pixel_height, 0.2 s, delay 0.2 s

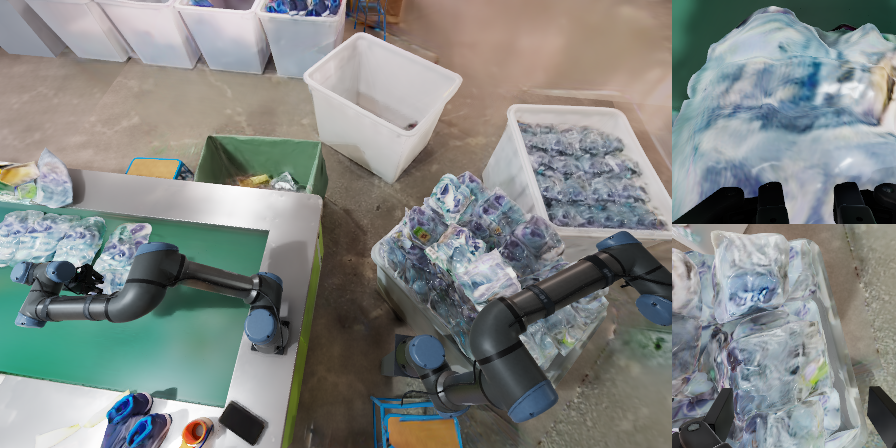R 915 938 249, 23 97 12, 46 0 -89, 88. L -977 1300 390, 33 94 9, 28 0 -96, 25. Camera 1428, 0 88 48, 100 0 0

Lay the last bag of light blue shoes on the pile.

R636299490500500500500 L121254177491497505475
